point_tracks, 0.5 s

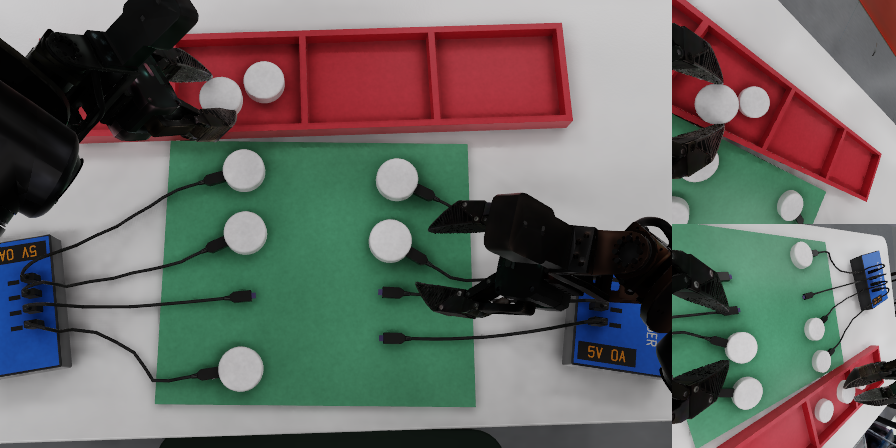R 99 37 788, -65 -1 76, 26 -94 21, 57. L -136 -146 833, 46 -12 88, 55 82 -17, 48. Camera 842, 1 -21 -98
0: (520.3, 263.0, 0.697)
1: (419.1, 292.0, 0.780)
2: (435.4, 224.1, 0.796)
10: (145.5, 92.5, 0.728)
11: (232.9, 120.2, 0.827)
12: (202.4, 73.6, 0.839)

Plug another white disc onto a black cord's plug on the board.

0: (520.2, 263.1, 0.697)
1: (418.8, 292.9, 0.780)
2: (435.4, 223.5, 0.797)
10: (187.2, 157.2, 0.715)
11: (267.3, 168.7, 0.816)
12: (239.9, 132.2, 0.825)
